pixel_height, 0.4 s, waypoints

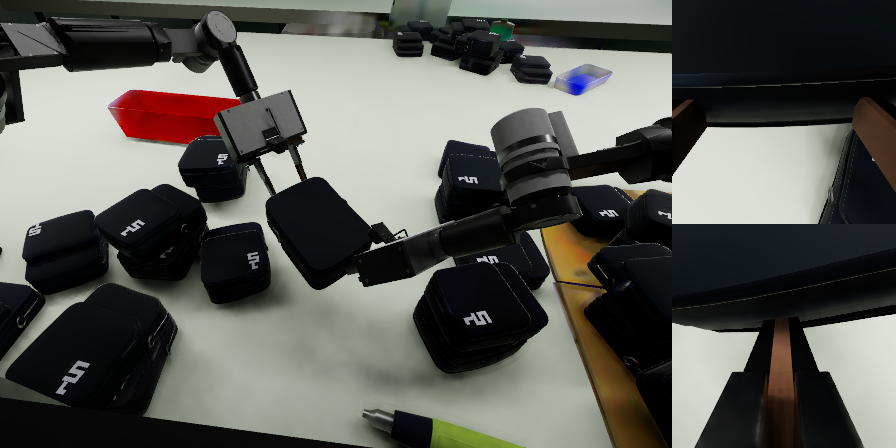R 29 441 308, -62 73 28, 71 37 60, 0. L -89 402 468, 37 78 -50, -80 0 -60, 61. Base. Head 6 47. Camera 612, 0 73 68, 100 0 0

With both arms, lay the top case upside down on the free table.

R352268170500500500500 L291189207500501500499 B500500501 E499499
